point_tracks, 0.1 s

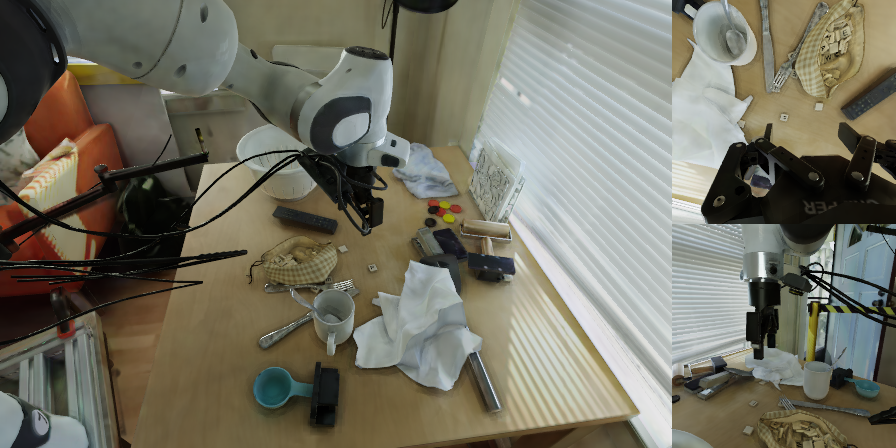R 38 -5 761, -2 72 69, -52 -60 60, 88. Camera 694, -1 -72 -69
0: (357.4, 175.9, 0.678)
1: (368.3, 237.2, 0.729)
2: (340.3, 207.0, 0.794)

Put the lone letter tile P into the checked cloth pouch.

0: (361.8, 175.9, 0.689)
1: (373.7, 236.0, 0.740)
2: (345.6, 206.8, 0.806)
